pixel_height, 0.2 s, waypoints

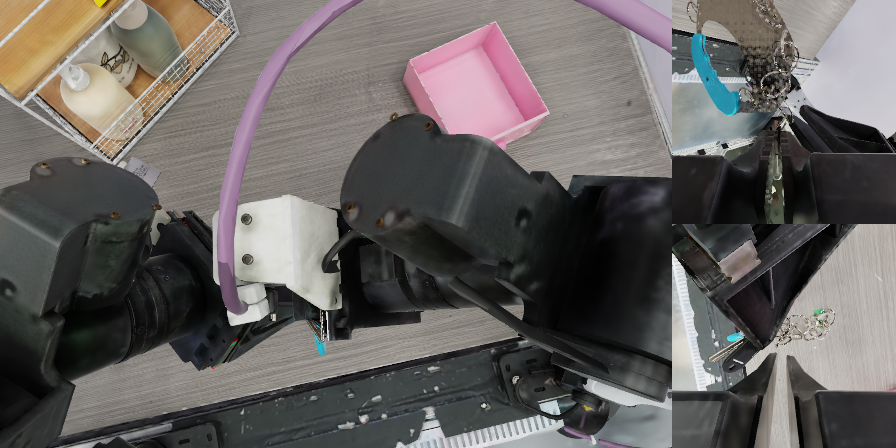R -7 412 29, -70 72 -4, -6 -1 100, 11. L -41 410 14, 52 81 28, 52 -56 64, 4. Camera 764, 0 98 18, 100 0 0

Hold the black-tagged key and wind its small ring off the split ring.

R329280353500500500499 L290304359494500497496
